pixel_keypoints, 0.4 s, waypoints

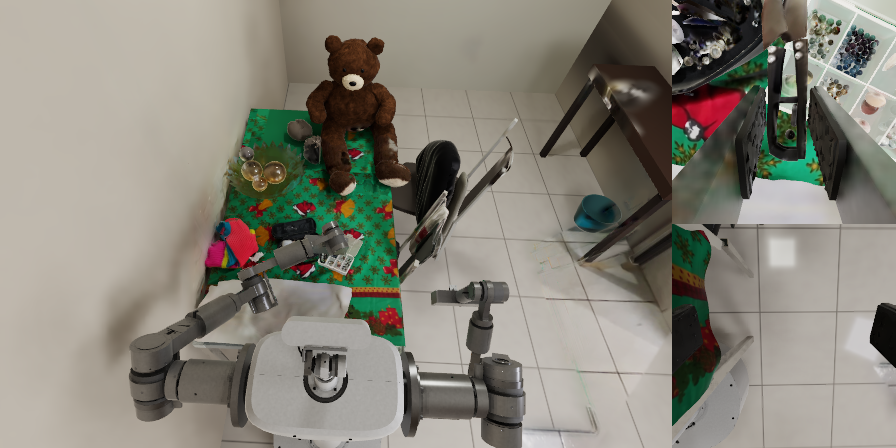R 430 305 1376, 3 32 95, 100 3 -4, 94. L -54 133 1500, -11 39 92, 99 7 9, 23. Camera 1395, 2 -57 -82

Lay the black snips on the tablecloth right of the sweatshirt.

R619612500 L504567470508583467502577475
